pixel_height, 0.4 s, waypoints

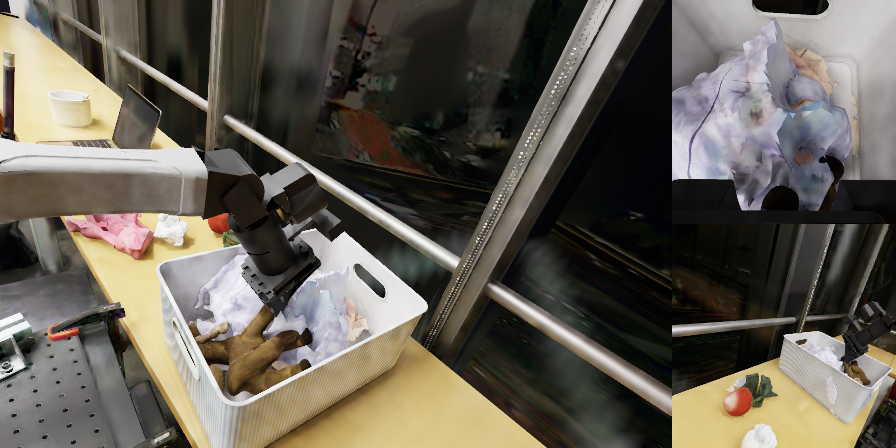R -11 415 429, 39 85 36, 67 1 -74, 21. Camera 560, 11 49 87, 97 -22 0

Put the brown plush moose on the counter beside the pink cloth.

R276284193507500492479
